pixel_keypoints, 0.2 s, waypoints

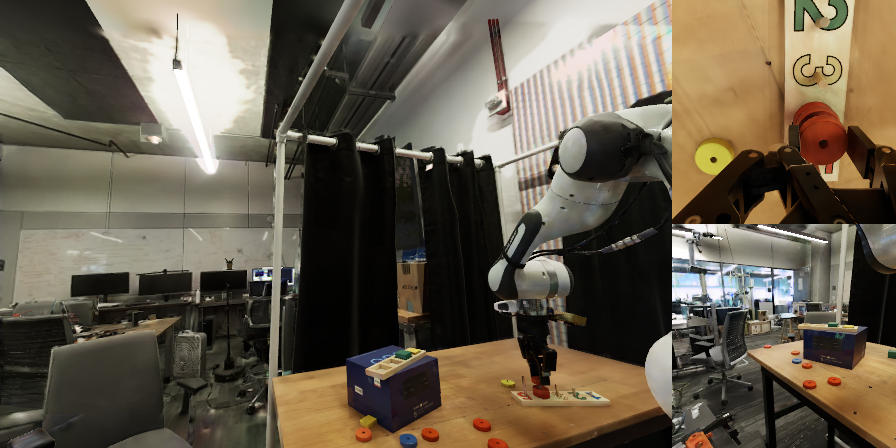R 555 418 739, 4 99 -15, -12 -15 -98, 36. Camera 389, -5 -99 15

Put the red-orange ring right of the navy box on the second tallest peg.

R696666499701733476705737523
